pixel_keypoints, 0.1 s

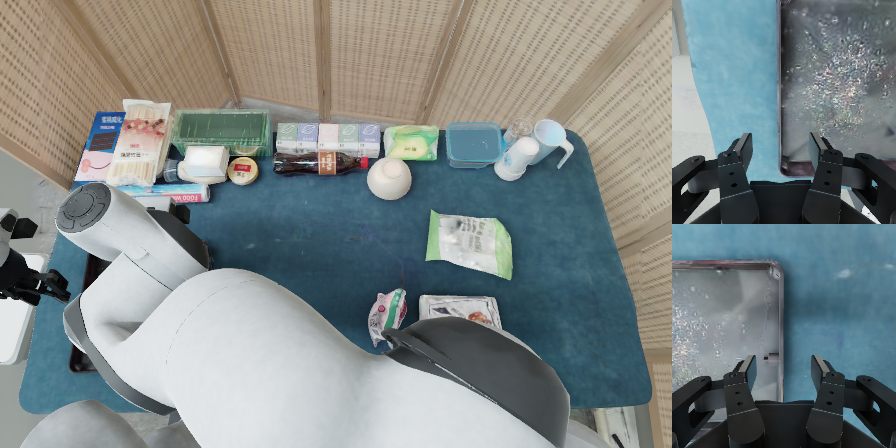R -294 100 728, 1 37 93, 100 -8 2, 50. L -563 143 705, 2 55 83, 100 -8 2, 50. Camera 848, 0 -36 -93

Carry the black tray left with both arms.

R326548499337575499371571499 L164567500230606500196610500
